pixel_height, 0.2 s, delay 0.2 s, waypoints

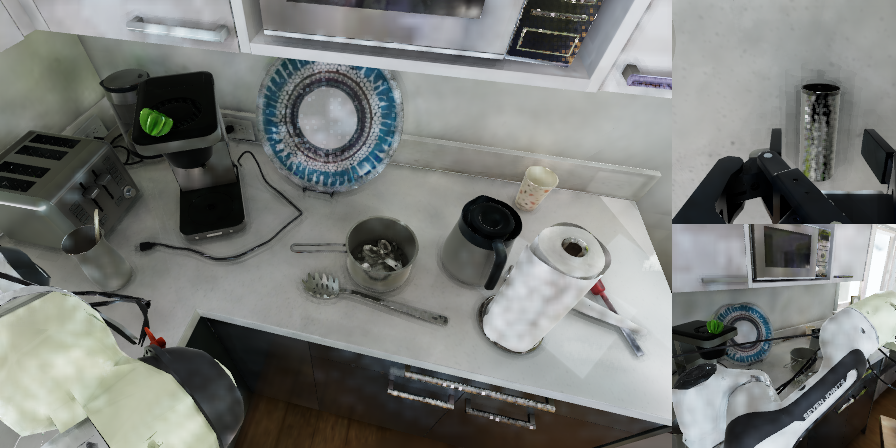R -563 742 305, 0 100 -2, -39 2 92, 62. Camera 798, 0 77 64, 100 0 0

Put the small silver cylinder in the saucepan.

R071337053502501499501
